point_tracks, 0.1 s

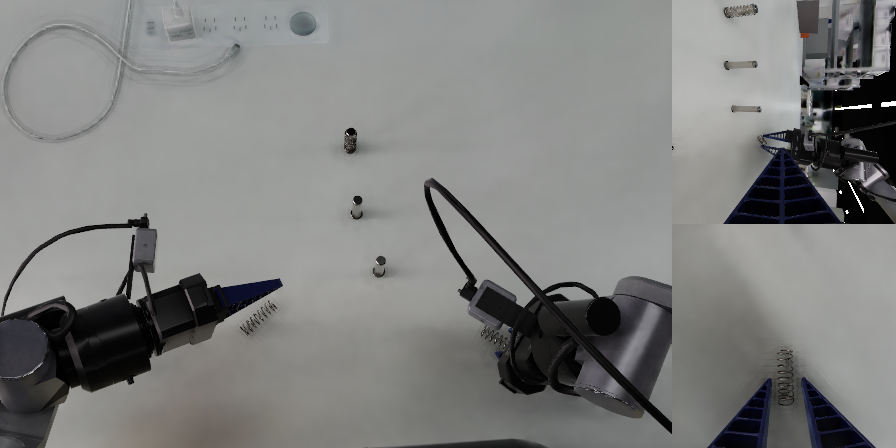R 212 147 1116, -29 10 95, 53 -81 25, 32. L -71 68 1017, 88 -35 33, 20 -34 -92, 0. Camera 1125, 0 -29 -96
0: (558.0, 345.5, 1.002)
1: (496.8, 360.3, 1.110)
2: (516.9, 324.8, 1.122)
10: (173.6, 325.0, 0.978)
11: (274.1, 281.3, 1.008)
12: (271.6, 286.3, 1.026)

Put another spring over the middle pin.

0: (557.3, 345.9, 1.004)
1: (496.4, 360.5, 1.112)
2: (516.4, 325.3, 1.124)
10: (173.6, 325.2, 0.978)
11: (274.1, 281.5, 1.008)
12: (271.6, 286.5, 1.026)
